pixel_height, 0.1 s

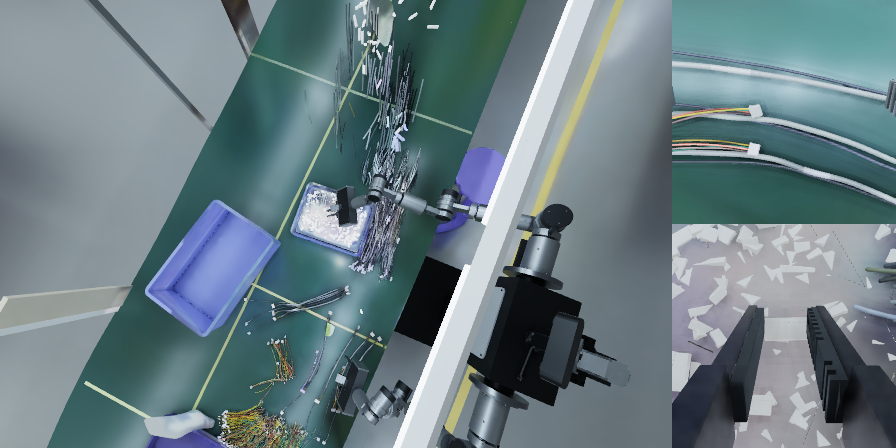R -38 1255 237, -57 82 -5, -7 1 100, 19. L 20 1207 -421, -26 96 9, 37 1 93, 92. Camera 1331, 0 99 15, 100 0 0

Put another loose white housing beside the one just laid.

R329219082500500500481
